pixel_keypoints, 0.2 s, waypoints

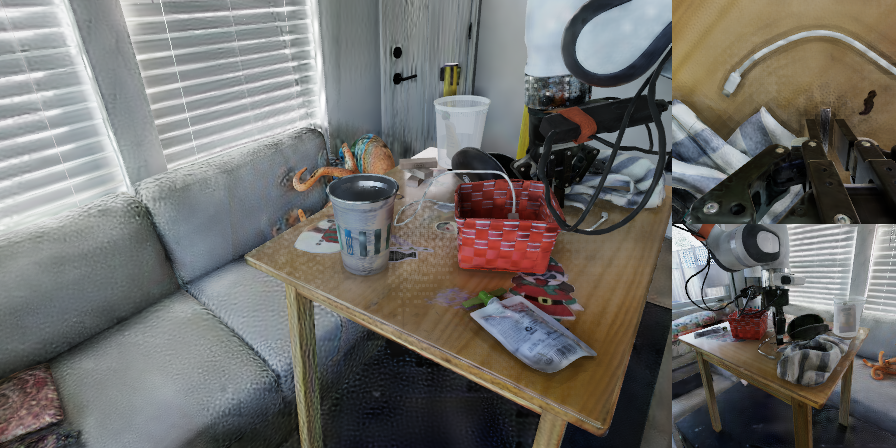R 364 -38 694, 21 85 48, -97 23 2, 18. Camera 346, -7 -88 -48

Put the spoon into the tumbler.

R717365500721465500710468500
